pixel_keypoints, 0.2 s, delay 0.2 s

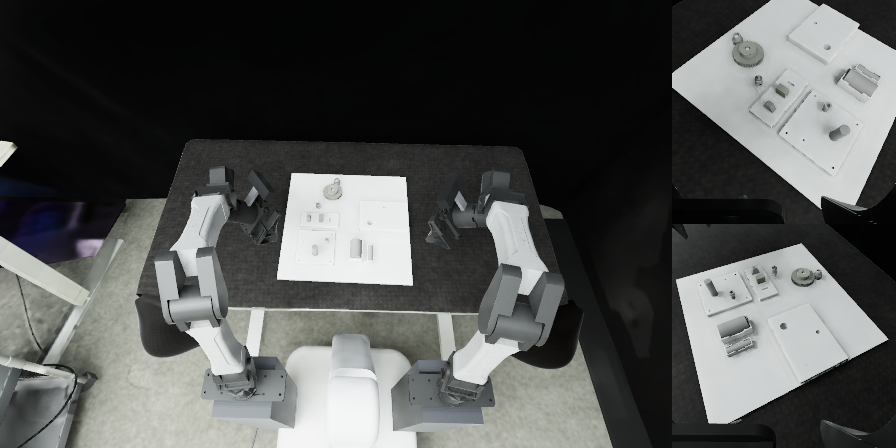R 263 14 965, -64 4 77, 49 -75 45, 74. L -187 18 1006, 60 12 79, 55 65 -52, 70. Camera 969, -1 -52 -85

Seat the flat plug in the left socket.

R641506500591530498606486502 L386498471433525468419483470
